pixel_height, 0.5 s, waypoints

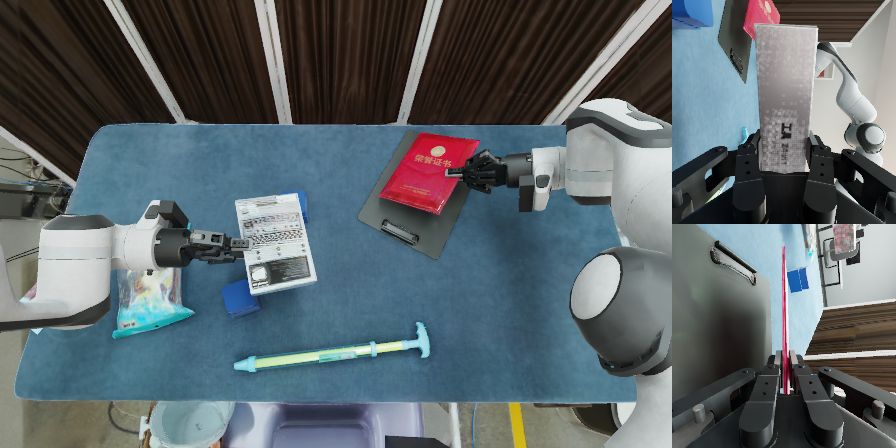R 280 724 424, -90 40 15, -36 -91 22, 6. L -168 660 221, 100 6 0, 6 -100 1, 39. Camera 831, 1 92 38, 100 -1 0

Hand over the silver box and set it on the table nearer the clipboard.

R452168101498492502494 L260236173500506494461
